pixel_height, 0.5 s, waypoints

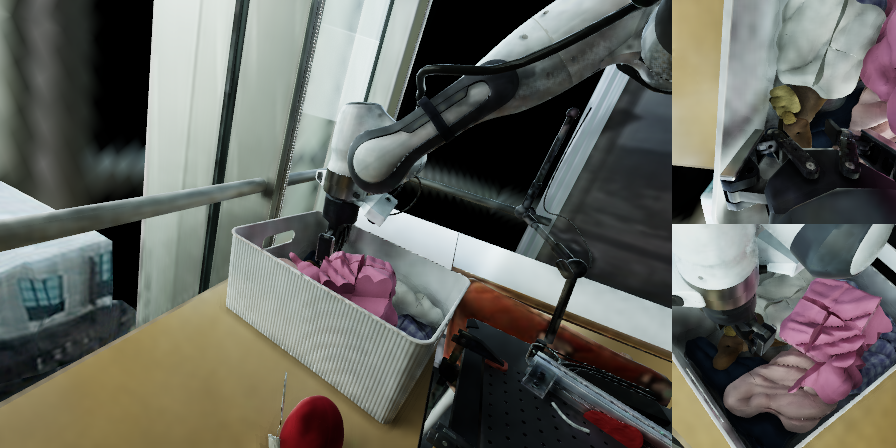R 70 329 653, 6 100 4, -33 6 -94, 66. Camera 405, 9 33 94, 97 -25 0

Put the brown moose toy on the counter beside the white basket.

R324275044500499504492
